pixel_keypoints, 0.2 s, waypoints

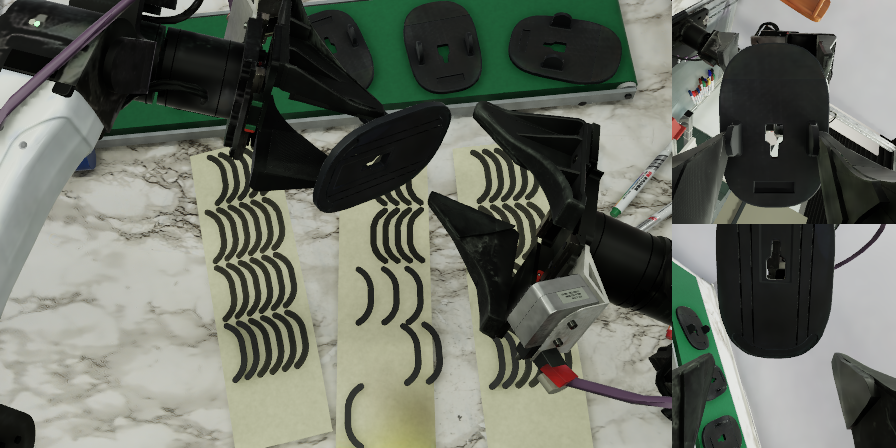R 98 -41 609, -93 -38 2, 26 -68 -69, 87. L 10 -63 595, 96 20 20, 28 -68 -67, 65. Camera 852, -9 -38 -92

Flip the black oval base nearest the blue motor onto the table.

R773497505602481506653325508 L352319500528318509501425492
